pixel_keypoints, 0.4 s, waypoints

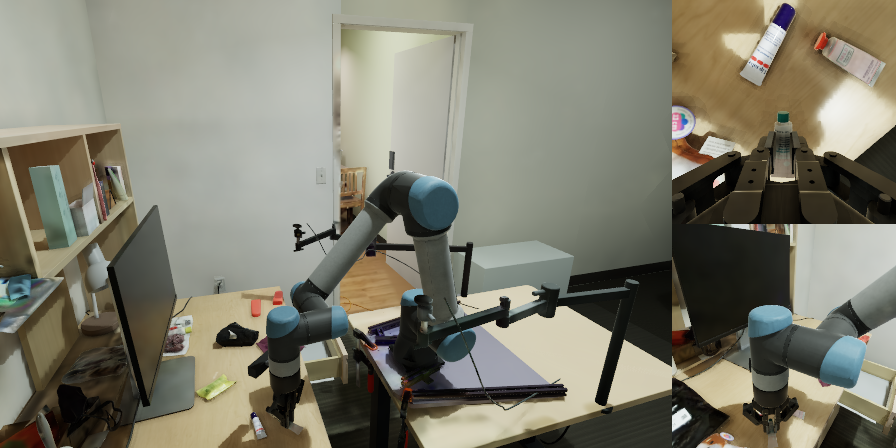R -123 492 938, 0 95 30, 50 -26 83, 13. Camera 813, 0 -95 -30

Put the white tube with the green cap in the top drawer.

R435693598434748609441743591
